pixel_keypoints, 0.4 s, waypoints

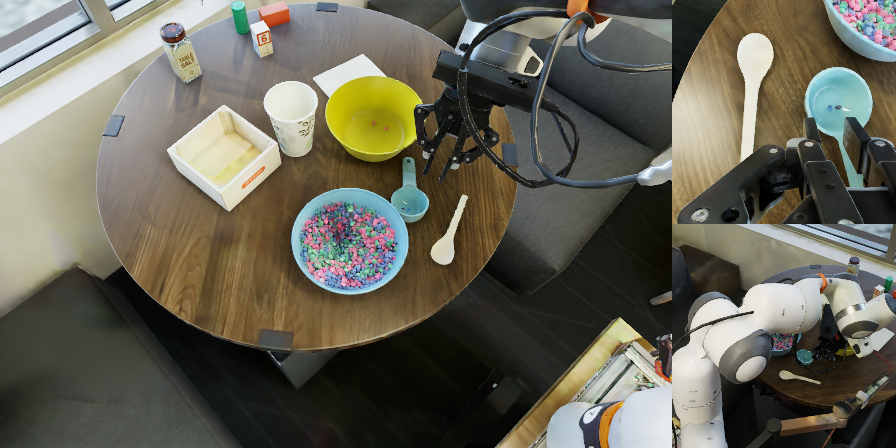R 157 -84 700, -28 82 49, -92 -37 10, 24. Camera 666, 0 -46 -89

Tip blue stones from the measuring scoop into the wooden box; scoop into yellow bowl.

R628348518611460518583443519
